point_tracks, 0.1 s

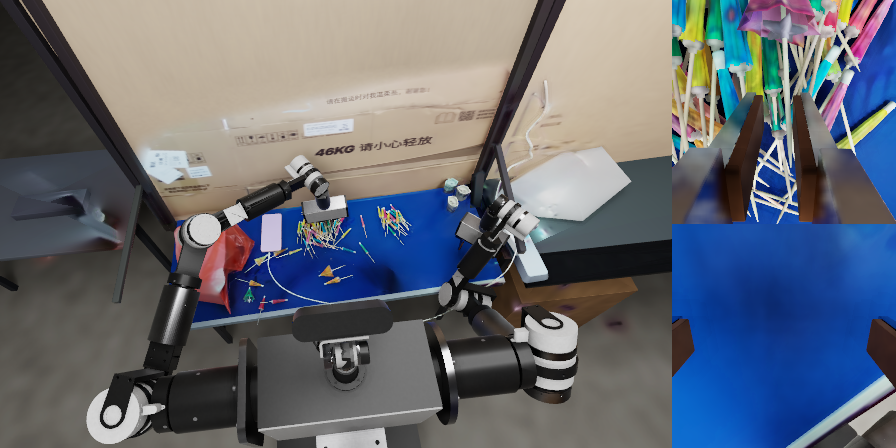R 449 96 1306, 5 51 86, 79 51 -35, 74. L -25 -4 1376, 7 34 94, 99 -16 -1, 12. Camera 1218, -3 -53 -85
0: (481.2, 235.4, 1.203)
1: (458.8, 245.5, 1.322)
2: (484.5, 260.7, 1.289)
10: (325.5, 210.0, 1.263)
11: (333.3, 222.1, 1.375)
12: (324.2, 223.6, 1.376)

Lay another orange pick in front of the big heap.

10: (325.6, 210.0, 1.263)
11: (333.3, 222.0, 1.376)
12: (324.2, 223.6, 1.376)
